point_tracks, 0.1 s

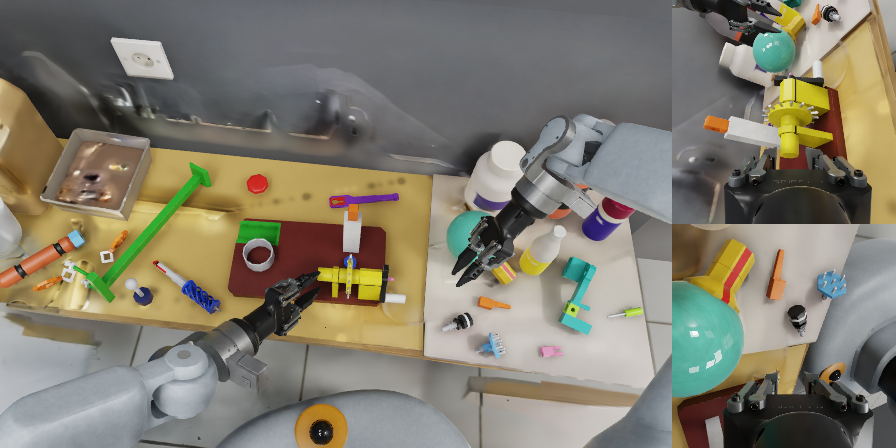R 219 93 946, -53 71 47, 7 59 -80, 30. L -37 107 964, 62 -41 67, -1 85 53, 36. Camera 991, 0 -46 -89
0: (504.0, 229.1, 0.889)
1: (455.1, 267.0, 0.966)
2: (462.2, 285.6, 0.926)
10: (269.2, 317.5, 0.884)
11: (315.7, 294.7, 0.979)
12: (315.5, 270.6, 0.950)

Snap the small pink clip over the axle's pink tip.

0: (521.7, 239.7, 0.887)
1: (471.5, 275.7, 0.966)
2: (479.7, 295.5, 0.927)
10: (266.0, 320.4, 0.879)
11: (313.2, 297.3, 0.974)
12: (312.9, 273.1, 0.944)
